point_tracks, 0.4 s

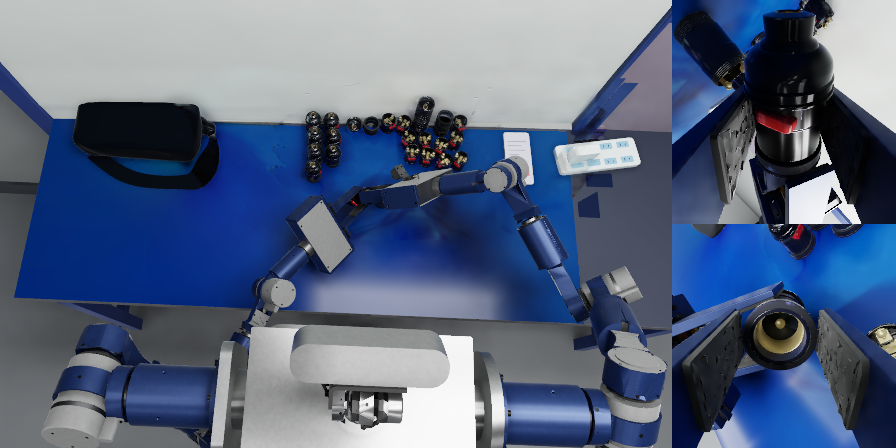R 79 -66 1256, -73 6 68, 64 -29 71, 40. L 52 -59 1278, 65 -64 41, -47 -77 -44, 35. Camera 1297, 1 -30 -95
0: (415.9, 189.0, 1.174)
1: (363.3, 197.9, 1.234)
2: (379.2, 191.0, 1.277)
10: (323.9, 231.9, 1.229)
11: (353.3, 188.4, 1.266)
12: (364.1, 207.3, 1.290)

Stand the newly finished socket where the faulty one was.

0: (415.7, 188.6, 1.176)
1: (364.3, 186.1, 1.241)
2: (378.4, 200.8, 1.275)
10: (324.0, 231.1, 1.227)
11: (356.9, 193.5, 1.272)
12: (360.8, 200.3, 1.281)
